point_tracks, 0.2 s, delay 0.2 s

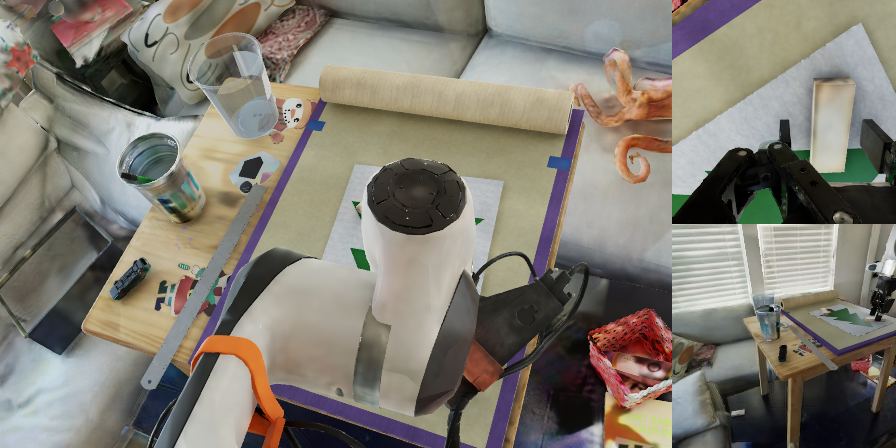R 104 132 727, 14 45 88, -76 62 -19, 55. Camera 724, -22 -52 -82
0: (422.9, 301.8, 0.621)
1: (448.0, 315.6, 0.734)
2: (400.9, 357.1, 0.719)

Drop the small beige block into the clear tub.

0: (420.6, 306.3, 0.622)
1: (445.1, 318.7, 0.736)
2: (398.0, 360.1, 0.721)
